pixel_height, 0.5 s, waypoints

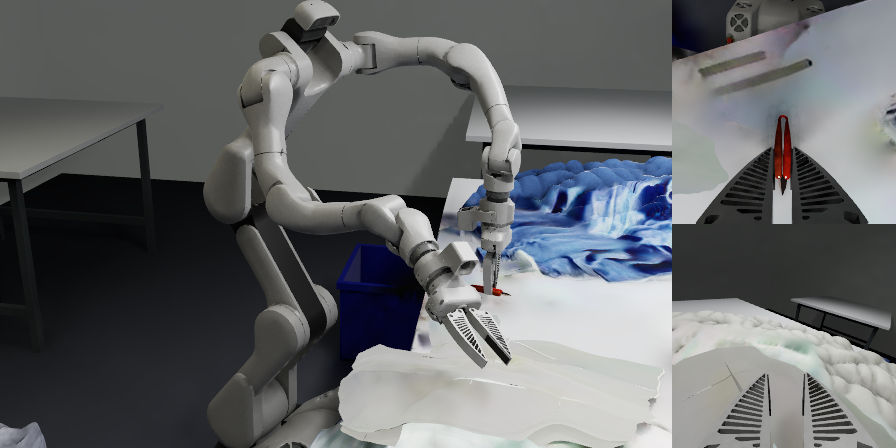R 269 677 1189, 37 37 -85, -88 -16 -45, 44. L 397 845 1839, 0 100 0, 47 0 88, 21. Base. Camera 878, 0 34 94, 100 0 0

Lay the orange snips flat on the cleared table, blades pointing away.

R493357201500500500502 L490289028500500500489 B500500500
